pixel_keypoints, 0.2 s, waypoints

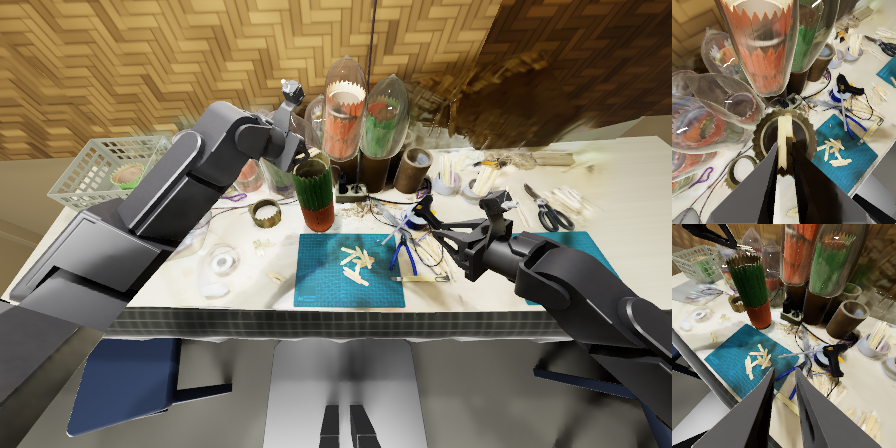R 205 15 410, -49 -32 81, 82 -50 29, 23. L -74 -152 465, 45 -8 89, 77 55 -34, 16. Base. Camera 614, 0 -51 -86

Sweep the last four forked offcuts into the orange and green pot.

R677553501596520498613501503 L424375502475405494458389506 B500500500
